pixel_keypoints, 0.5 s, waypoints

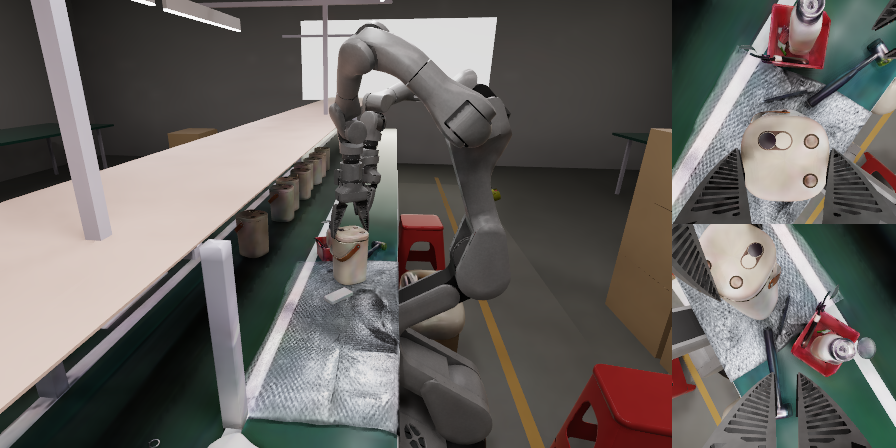R 96 -45 1532, -11 97 22, -78 -22 58, 27. L 47 28 1364, 0 94 35, 91 -14 39, 114. Camera 665, 0 -94 -34

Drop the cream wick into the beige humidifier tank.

R529436500531484498519481502 L514463501530510500498518503
